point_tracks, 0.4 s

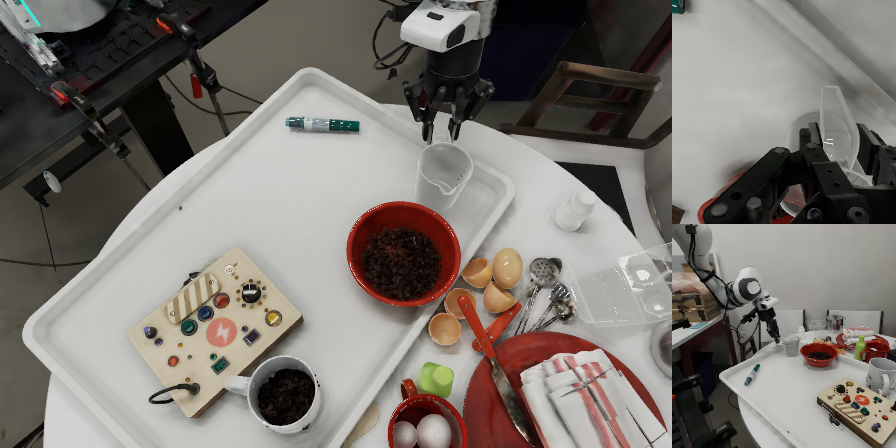R 164 -139 719, 2 71 71, 100 -3 0, 27. Camera 659, -1 -46 -89
0: (452.3, 63.0, 0.634)
1: (424.9, 136.2, 0.718)
2: (454.6, 135.5, 0.719)

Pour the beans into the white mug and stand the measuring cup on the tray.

0: (451.3, 63.2, 0.633)
1: (432.1, 135.8, 0.719)
2: (444.8, 135.5, 0.719)
